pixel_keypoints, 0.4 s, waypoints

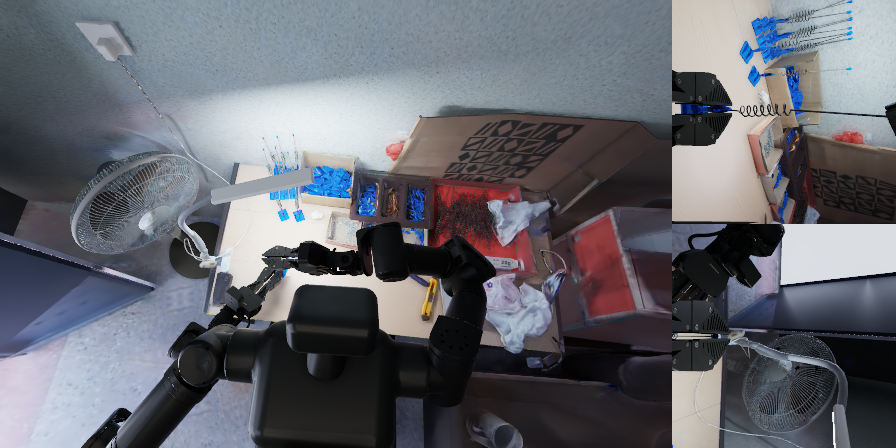R -184 92 902, -89 4 46, 10 -96 27, 5. L -187 146 1079, 54 -61 59, 82 54 -18, 8. Camera 1157, 1 -34 -94

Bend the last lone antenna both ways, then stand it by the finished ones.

R468551498429562496433539502 L418607499445569500441564498
